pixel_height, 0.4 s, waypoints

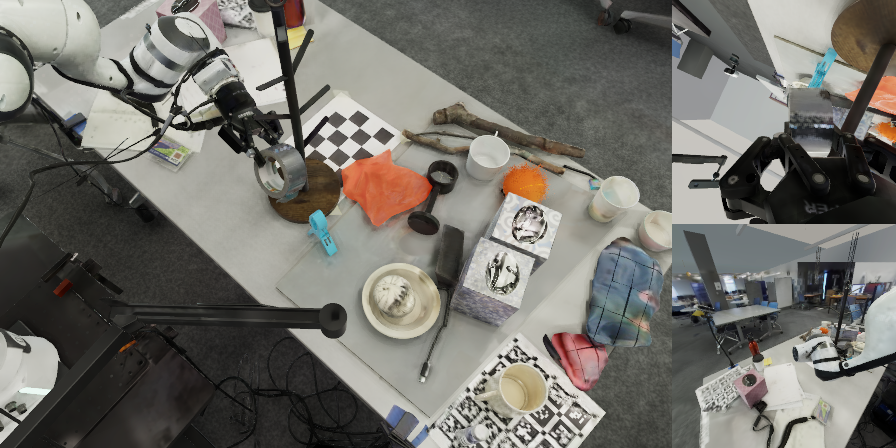R -136 846 582, 55 28 -79, 67 42 61, 50. Camera 1018, 0 89 45, 100 1 0

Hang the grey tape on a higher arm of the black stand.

R228158264500497501460
